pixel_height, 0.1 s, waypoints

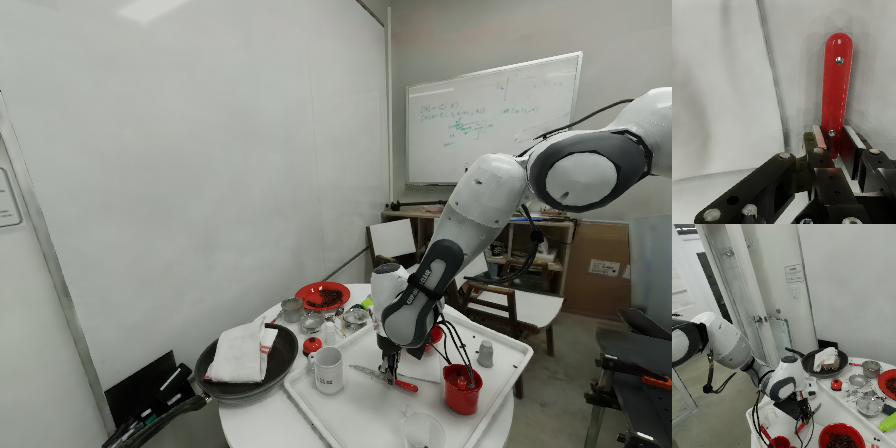R 123 627 633, 3 100 1, -52 2 -86, 13. Camera 649, -1 25 97, 100 6 0

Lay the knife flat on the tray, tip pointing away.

R391379020499500503490
